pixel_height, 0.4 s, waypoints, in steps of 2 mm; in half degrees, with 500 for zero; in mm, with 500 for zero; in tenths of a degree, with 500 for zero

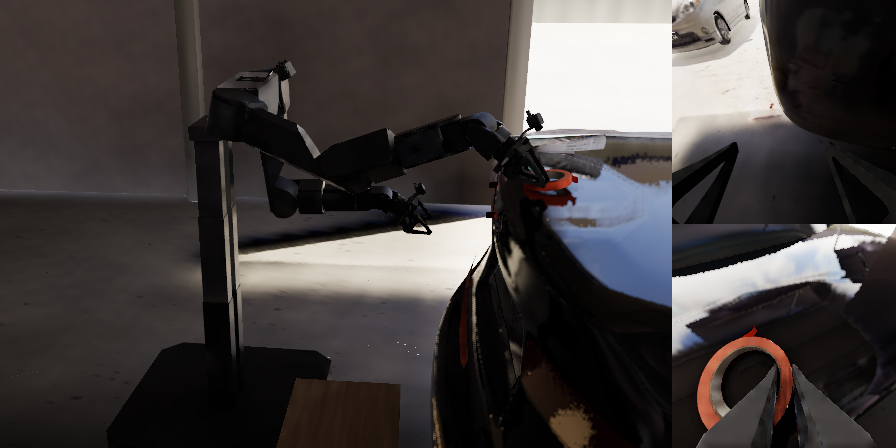R 429 462 1530, 73 56 -39, -51 6 -86, 17. L 294 842 2303, 86 52 -2, -10 13 -99, 99. Base. Camera 1590, 0 34 94, 100 0 0

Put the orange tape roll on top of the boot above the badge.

R538163578501495500514 B500500500
